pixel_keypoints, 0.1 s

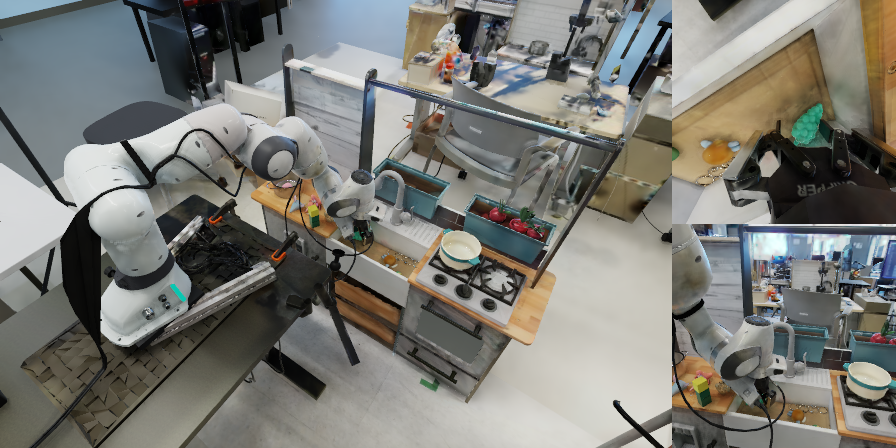R 93 51 1441, 4 59 81, -44 -71 55, 65. Camera 1152, 0 -70 -71

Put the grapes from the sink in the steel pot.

R524495497527529505522516490
